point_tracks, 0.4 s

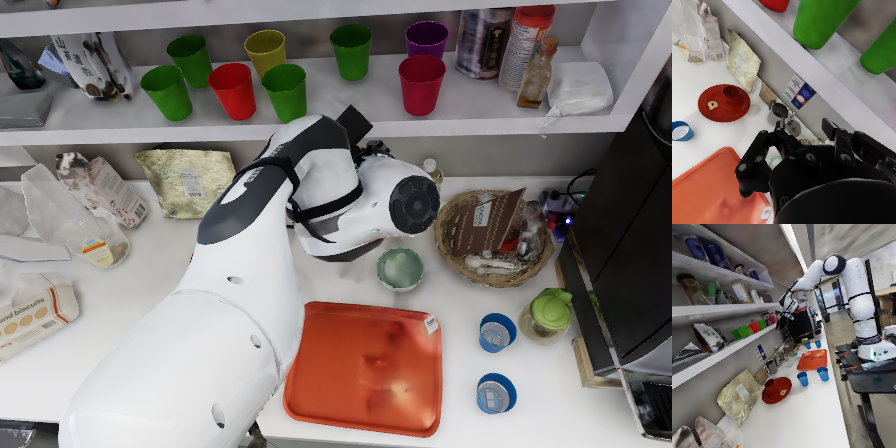R 17 -106 805, -22 -25 94, 69 -72 -3, 67. Camera 1029, -11 -56 -82
0: (362.4, 176.9, 0.692)
1: (328.9, 184.6, 0.806)
2: (360.8, 151.2, 0.804)

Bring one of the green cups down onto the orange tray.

0: (301.2, 146.2, 0.632)
1: (275.5, 131.5, 0.742)
2: (334.1, 117.3, 0.733)
